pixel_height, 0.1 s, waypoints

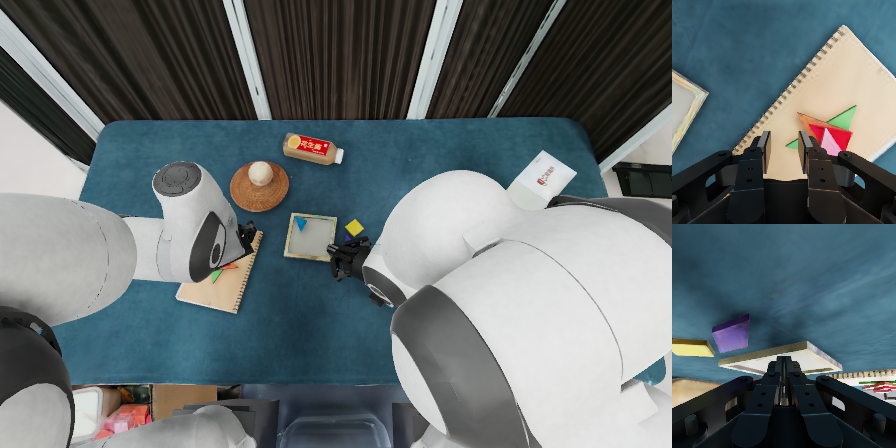R -11 839 304, -62 59 51, -64 0 -77, 1. L -236 787 285, 0 100 2, -88 0 -47, 26. Camera 867, -1 91 41, 100 1 0

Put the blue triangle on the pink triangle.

R336257000497500496499 L262237082498514500501
